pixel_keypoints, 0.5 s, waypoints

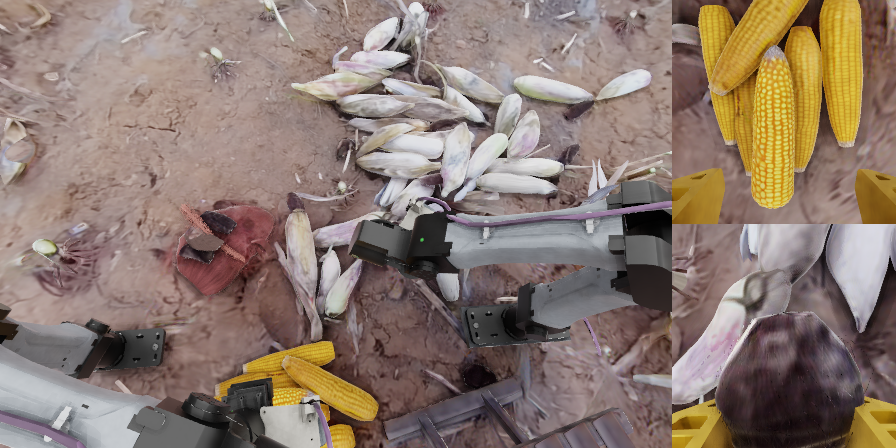R 115 39 727, -3 -10 99, 87 49 8, 48. L -103 292 510, 13 38 92, 15 91 -39, 63. Camera 991, 4 -41 -91

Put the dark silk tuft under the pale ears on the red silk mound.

R570543468545517475572538472 L397819500432847498428747501
